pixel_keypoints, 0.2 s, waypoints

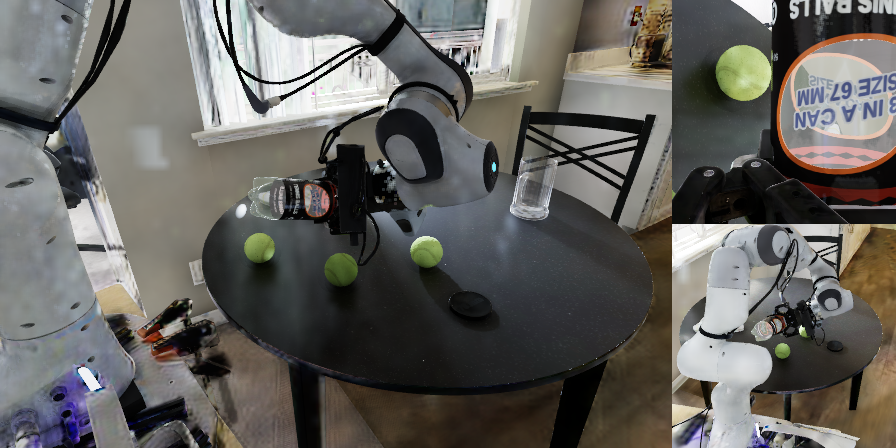R -34 -43 769, -71 10 70, -6 -99 9, 73. Camera 490, -4 -89 -46

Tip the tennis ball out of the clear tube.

R525426514497463546483429522
